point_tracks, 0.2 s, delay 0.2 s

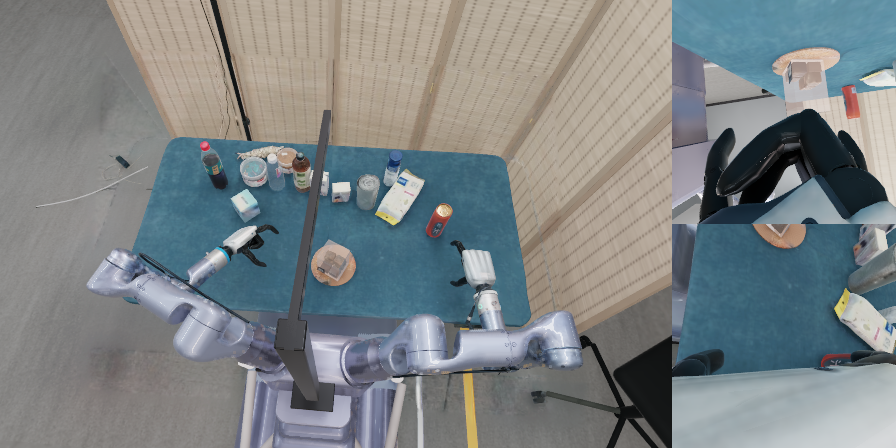R 350 119 1173, -50 6 86, 1 -100 8, 102, tips -16 72 136, -21 161 137, -27 79 87, -39 82 70, -56 79 65. L -211 80 1257, 86 41 30, 29 -89 35, 101, tips 14 73 135, 26 162 137, 30 80 88, 41 82 68, 57 79 64. Camera 1295, 2 -47 -88
0: (487.7, 265.3, 1.070)
1: (454.2, 284.9, 1.168)
2: (453.8, 243.5, 1.178)
3: (-0.016, 0.072, 0.136)
4: (-0.021, 0.161, 0.137)
5: (-0.027, 0.079, 0.087)
6: (-0.039, 0.082, 0.070)
7: (-0.056, 0.079, 0.065)
10: (234.1, 234.1, 1.221)
11: (276.3, 232.1, 1.279)
12: (262.8, 266.8, 1.236)
13: (0.014, 0.073, 0.135)
14: (0.026, 0.162, 0.137)
15: (0.030, 0.080, 0.088)
16: (0.041, 0.082, 0.068)
17: (0.057, 0.079, 0.064)

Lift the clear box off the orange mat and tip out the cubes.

10: (253.2, 229.5, 1.262)
11: (294.6, 231.0, 1.304)
12: (278.4, 263.2, 1.257)
